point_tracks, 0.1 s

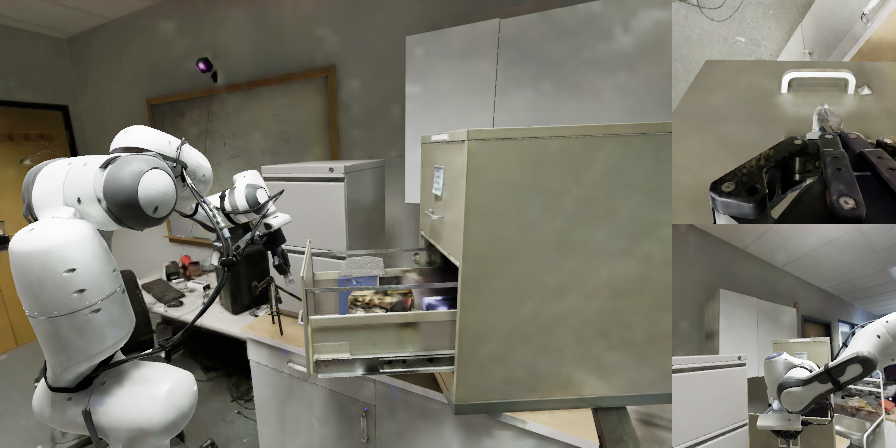R -143 172 1000, 35 92 18, -2 -18 98, 1. Camera 739, -4 -97 -22
0: (274.4, 244.5, 0.979)
1: (289.1, 281.3, 0.990)
2: (289.9, 278.9, 1.011)

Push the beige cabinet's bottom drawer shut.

0: (279.3, 243.9, 0.962)
1: (295.4, 280.4, 0.978)
2: (296.0, 277.8, 0.998)
